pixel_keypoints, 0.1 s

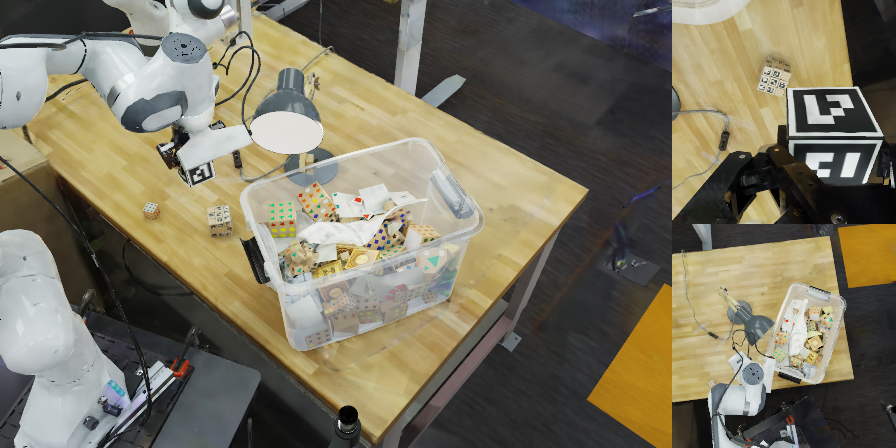R -289 -124 1321, -13 46 88, -84 41 -34, 57. Camera 1281, 0 -63 -78

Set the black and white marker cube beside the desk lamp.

R354374537366416529349425541
